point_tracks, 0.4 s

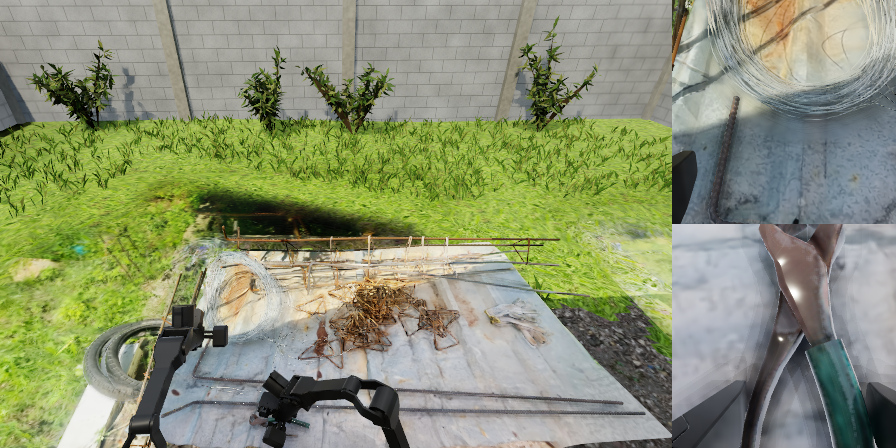R -196 633 1160, -45 70 56, 19 -54 82, 45. L -420 347 1160, -2 13 99, 100 -1 2, 86. Camera 1193, 0 -84 -54
0: (288.7, 407.4, 1.093)
1: (271.0, 433.2, 1.133)
2: (277.7, 413.2, 1.187)
10: (189.8, 340.0, 1.041)
11: (220.8, 332.6, 1.161)
12: (187.2, 333.2, 1.159)

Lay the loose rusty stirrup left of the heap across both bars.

0: (291.7, 400.0, 1.070)
1: (272.8, 428.4, 1.106)
2: (280.6, 404.9, 1.168)
10: (189.9, 340.0, 1.041)
11: (220.8, 332.6, 1.161)
12: (187.3, 333.2, 1.159)
